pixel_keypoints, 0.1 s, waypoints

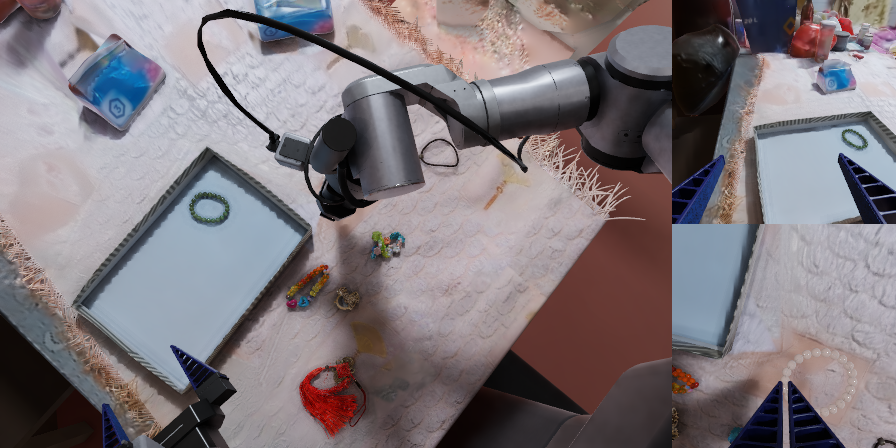R 1 -53 827, -23 13 96, 35 -92 21, 7. L -236 190 637, -62 -65 44, 75 -65 10, 103. Camera 861, 0 -22 -97

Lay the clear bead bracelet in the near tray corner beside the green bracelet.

R520425498498458499503441497 L356855501
